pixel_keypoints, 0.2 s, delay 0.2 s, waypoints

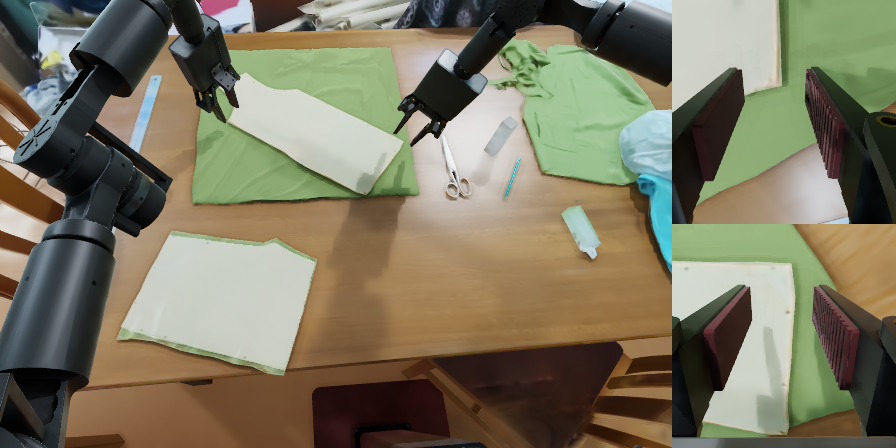R 159 -201 876, -28 29 92, 81 59 6, 37. L -246 -258 884, 0 31 95, -55 79 -26, 38. Camera 755, 4 -44 -90

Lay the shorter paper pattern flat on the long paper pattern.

R598319500560353500582378500 L375276496383345496400314498
